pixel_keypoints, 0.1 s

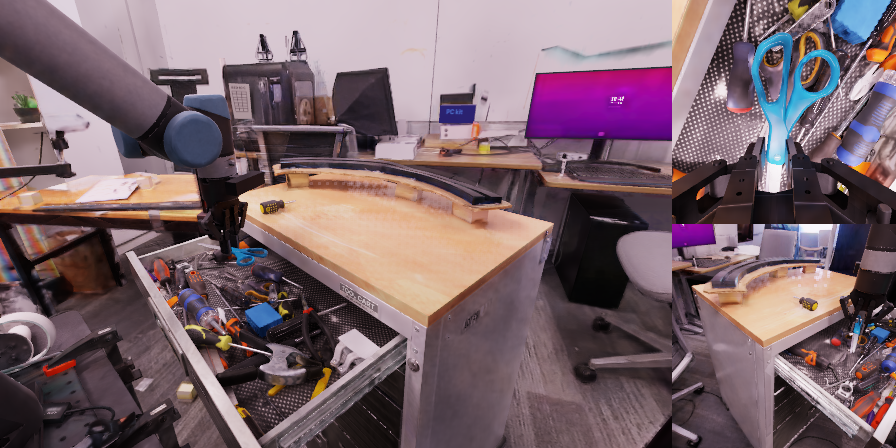R -231 44 721, 3 92 38, -38 36 -85, 17. Camera 294, -3 -92 -39

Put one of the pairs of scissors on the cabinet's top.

R386443490398521481392527501
